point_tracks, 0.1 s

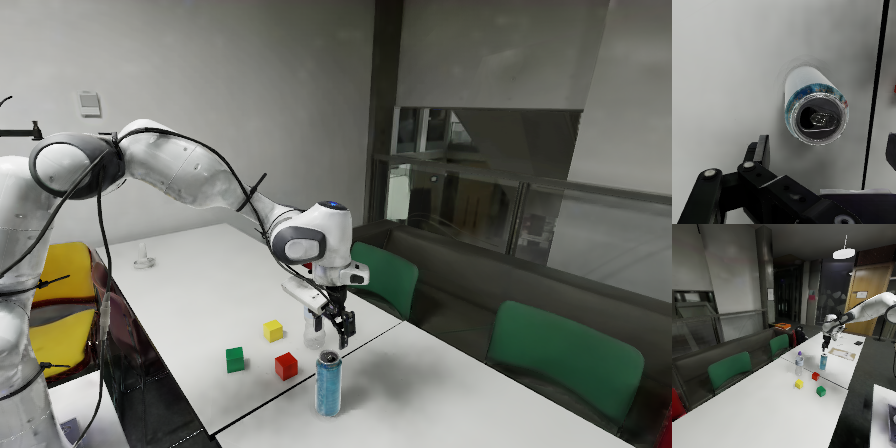R -15 283 853, -3 95 31, -67 -25 70, 88. Camera 751, 3 -95 -31
0: (331.1, 296.2, 0.816)
1: (345.1, 350.6, 0.815)
2: (316.0, 329.5, 0.890)

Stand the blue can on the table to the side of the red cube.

done
